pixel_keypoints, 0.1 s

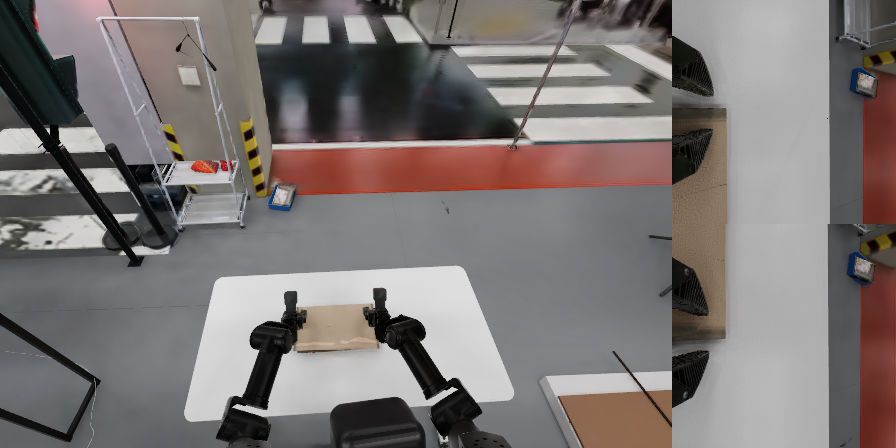R 159 363 1391, -3 -1 100, 100 -2 3, 33. L -169 376 1384, -2 0 100, 100 -2 2, 33. Camera 1281, 0 -69 -72

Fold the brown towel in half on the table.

R541638494528626494545624494 L458643493469629494453630493
